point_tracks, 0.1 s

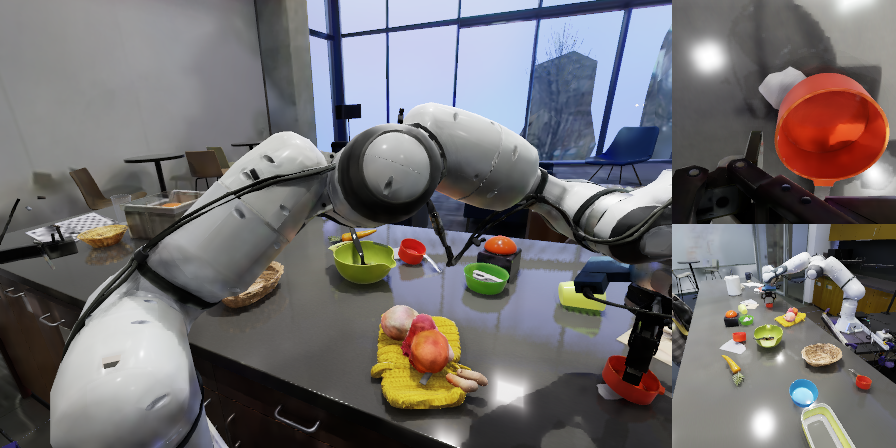R 522 254 570, 3 94 33, 73 -25 63, 88. Camera 504, -6 -94 -33
0: (653.7, 310.0, 0.530)
1: (629.0, 386.1, 0.535)
2: (638.4, 353.3, 0.604)

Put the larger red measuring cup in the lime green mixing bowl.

0: (649.0, 317.2, 0.535)
1: (625.6, 392.7, 0.541)
2: (635.6, 358.7, 0.609)
